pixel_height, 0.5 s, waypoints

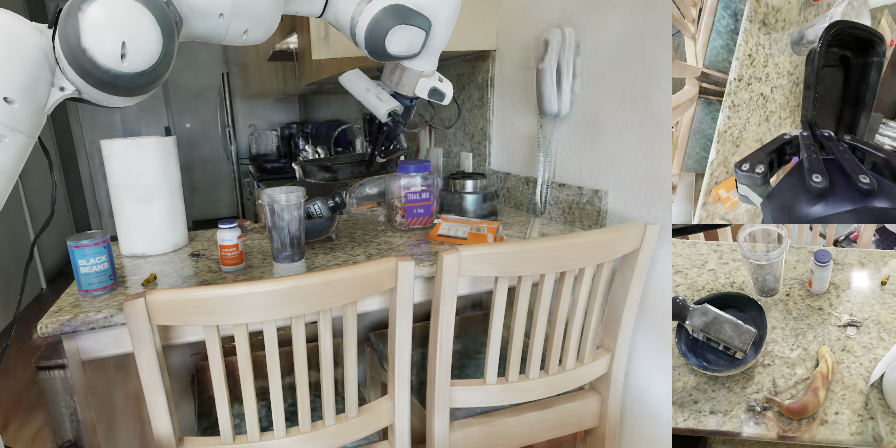R 71 112 899, -30 85 43, -48 -53 70, 9. Camera 325, -1 26 97, 100 5 0

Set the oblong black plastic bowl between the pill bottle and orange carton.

R394185163503507503499
